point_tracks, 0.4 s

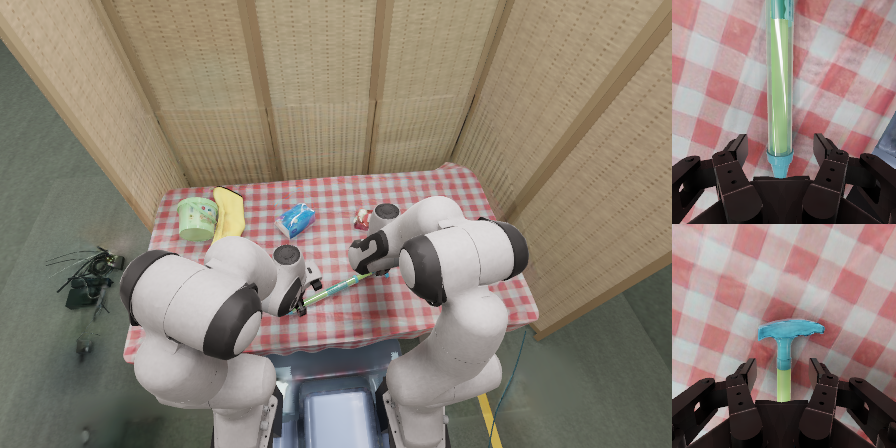R 137 150 1251, -2 57 82, 47 73 -50, 52. L -134 264 1166, -2 57 82, 46 74 -50, 63. Camera 1164, 2 -57 -82
0: (378.3, 248.6, 1.153)
1: (369.1, 257.8, 1.269)
2: (379.6, 273.8, 1.233)
10: (293.2, 288.0, 1.067)
11: (301.2, 313.7, 1.146)
12: (291.1, 292.6, 1.187)

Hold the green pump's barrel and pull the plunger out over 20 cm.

0: (378.1, 250.8, 1.167)
1: (369.1, 259.7, 1.283)
2: (379.2, 275.7, 1.247)
10: (293.9, 289.7, 1.082)
11: (301.7, 315.0, 1.160)
12: (291.9, 294.1, 1.201)
